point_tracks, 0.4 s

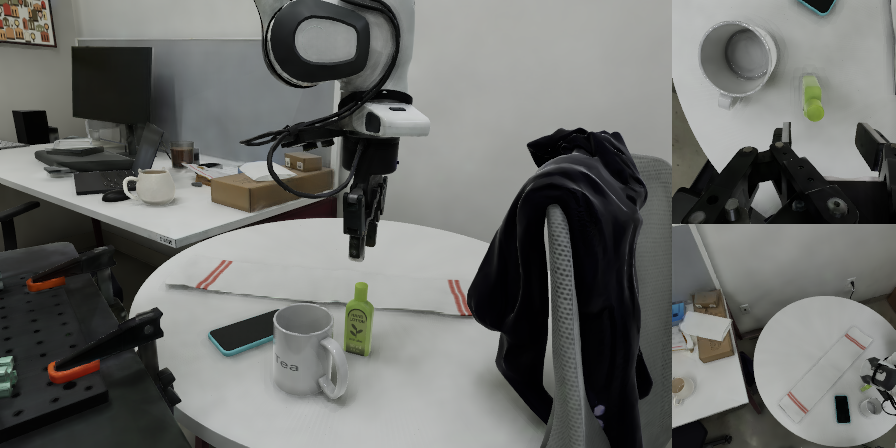R 39 35 612, -5 95 32, 35 -28 89, 56. Camera 404, 5 -95 -32
0: (369.8, 165.9, 0.574)
1: (355.1, 257.4, 0.578)
2: (370.5, 239.9, 0.646)

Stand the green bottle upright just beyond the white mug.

0: (371.7, 166.2, 0.575)
1: (357.4, 257.4, 0.580)
2: (372.4, 240.1, 0.647)
